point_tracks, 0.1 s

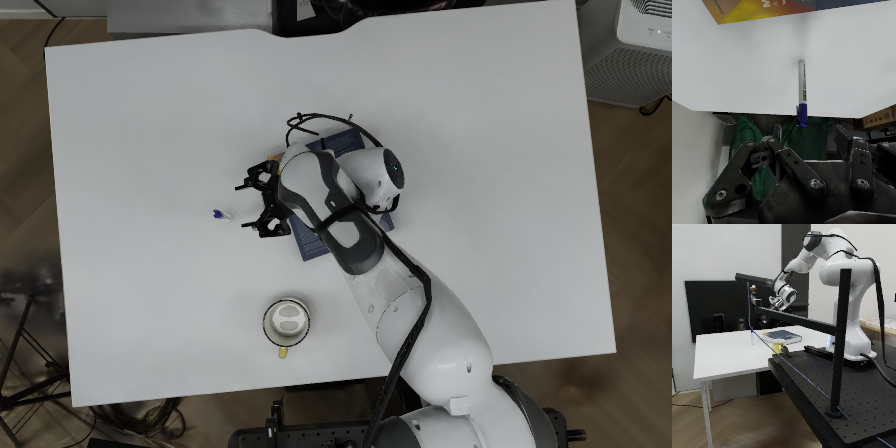R -180 -33 1085, -79 16 59, 18 98 -2, 65. Camera 1237, 1 -4 -100
0: (289.3, 194.8, 1.014)
1: (239.3, 185.3, 1.086)
2: (247.2, 228.5, 1.084)

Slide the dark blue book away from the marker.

0: (285.6, 195.8, 0.999)
1: (243.2, 181.4, 1.088)
2: (254.5, 233.7, 1.087)
